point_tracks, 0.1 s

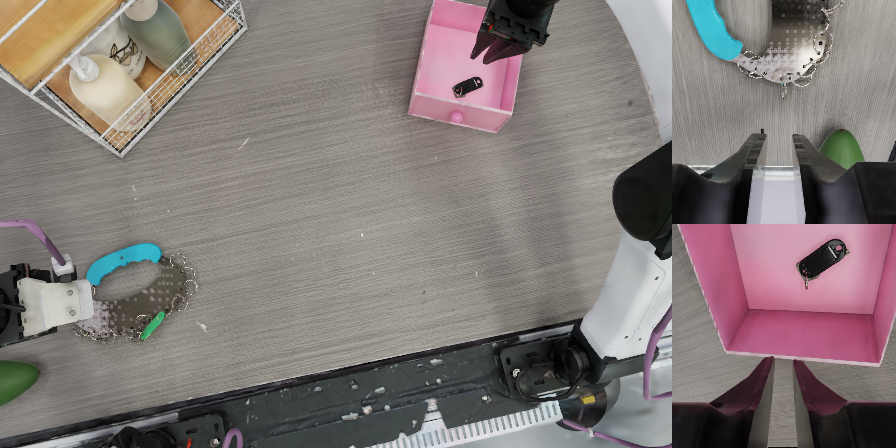R 205 -241 660, -14 0 99, 94 32 13, 16. L -379 113 605, 27 12 96, 24 95 -18, 16. Camera 745, 1 -17 -99
0: (532.5, 11.3, 0.542)
1: (473.3, 45.0, 0.658)
2: (496.4, 54.4, 0.663)
10: (-65.9, 320.8, 0.490)
11: (37.8, 327.7, 0.601)
12: (34.3, 299.4, 0.608)

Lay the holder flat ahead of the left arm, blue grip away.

0: (555.3, 1.7, 0.502)
1: (484.4, 34.8, 0.616)
2: (508.6, 45.6, 0.623)
10: (-81.2, 318.6, 0.475)
11: (43.7, 322.0, 0.576)
12: (40.6, 292.4, 0.583)
